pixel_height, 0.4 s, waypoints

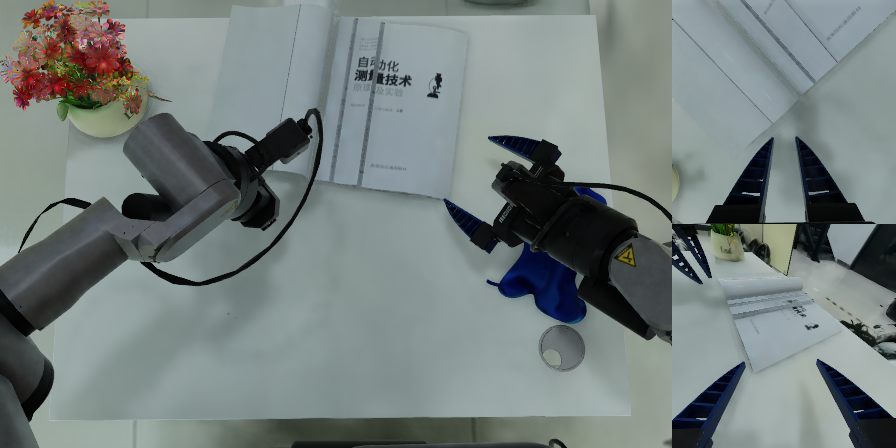R 195 988 278, -60 55 58, 58 -20 79, 102. L -105 1000 258, 20 96 19, 66 1 -75, 31. Camera 1043, 0 98 21, 100 0 0

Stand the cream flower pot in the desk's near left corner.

R502193077497536513500 L220189061525487480569
